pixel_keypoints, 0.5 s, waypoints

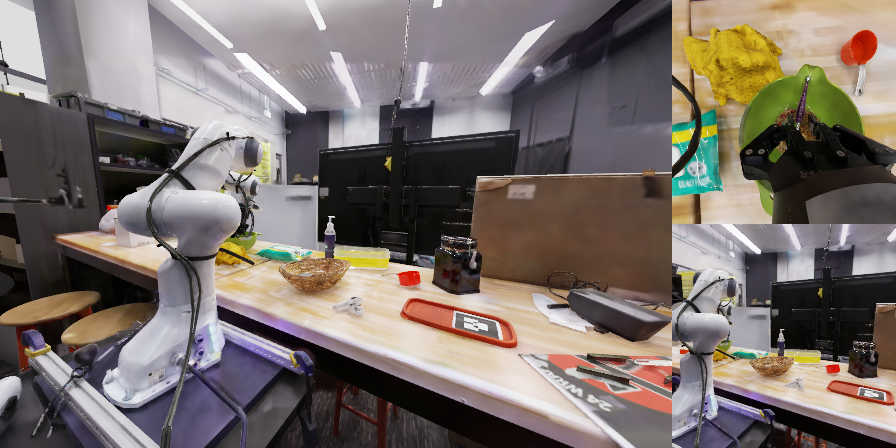R -527 78 1138, -22 95 -21, -85 -8 53, 33. Camera 306, 1 -99 -13

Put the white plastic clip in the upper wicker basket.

R408470468404504462398503482
